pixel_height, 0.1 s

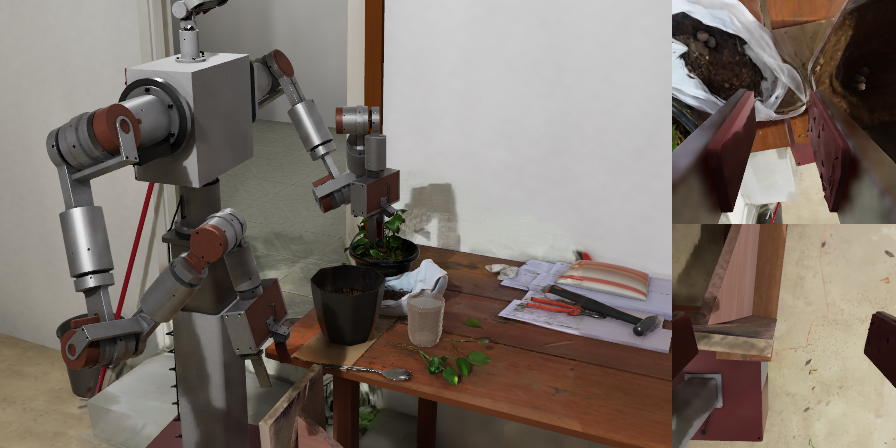R -118 778 1321, 26 96 -6, -34 3 -94, 84. L 101 703 1843, 2 100 0, -61 1 -79, 25. Camera 940, 0 34 94, 100 0 0

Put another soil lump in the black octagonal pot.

R274369162500500500500 L384250200501468495499
